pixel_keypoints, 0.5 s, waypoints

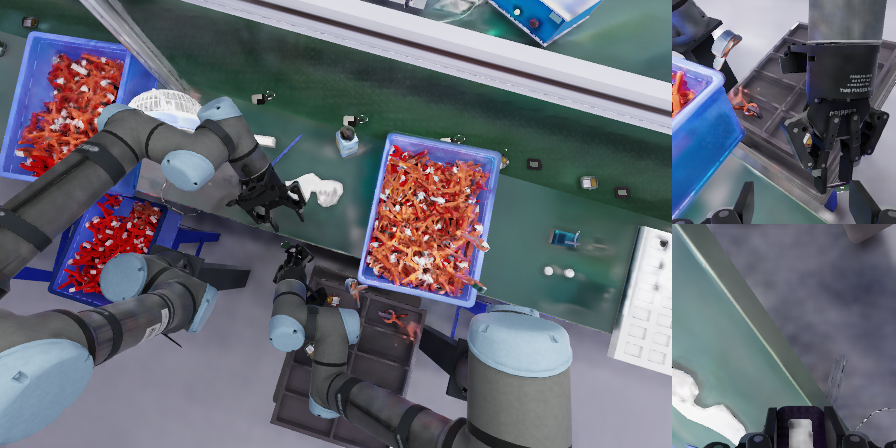R -119 81 958, -5 -49 87, -73 61 31, 35. L -117 -1 829, 37 70 61, -92 36 15, 67. Camera 1008, 0 -15 -99

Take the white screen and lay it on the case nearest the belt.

R459600634479588633477596617 L430444500437510501471489499
